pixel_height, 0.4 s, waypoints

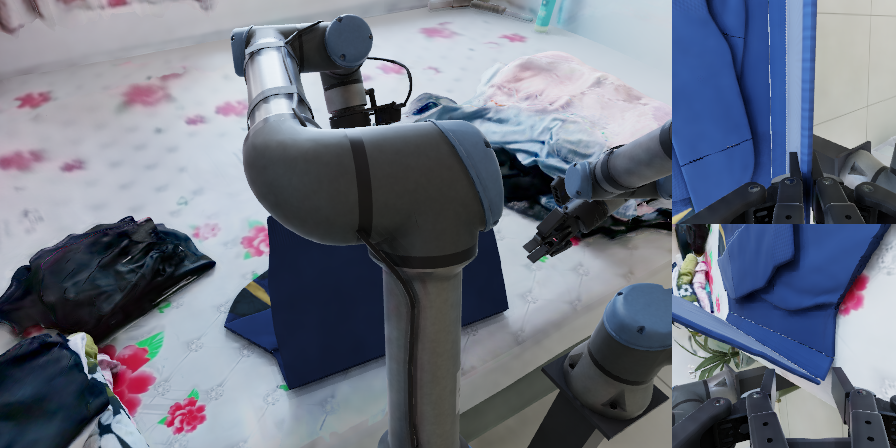R 428 756 770, -78 51 -36, 47 86 21, 43. L 59 583 735, 22 82 -53, 32 -57 -76, 7. Camera 866, 0 66 75, 100 0 0

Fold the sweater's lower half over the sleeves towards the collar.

R531253110500500500499 L361199268493500497493
